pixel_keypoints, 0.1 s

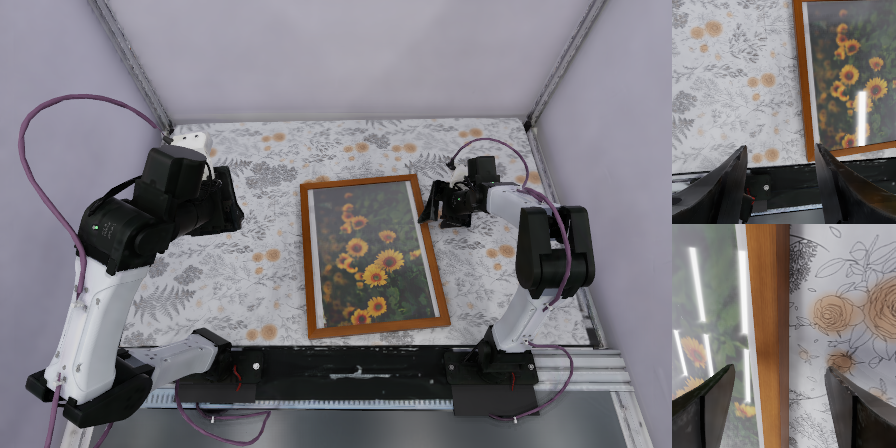R 257 -11 1056, -44 7 90, 89 16 42, 70. L -197 -19 701, 12 -27 96, 98 -9 -15, 52. Camera 959, -2 -49 -87

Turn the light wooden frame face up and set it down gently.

R629488500582489500611498502 L357514500409481499369487500
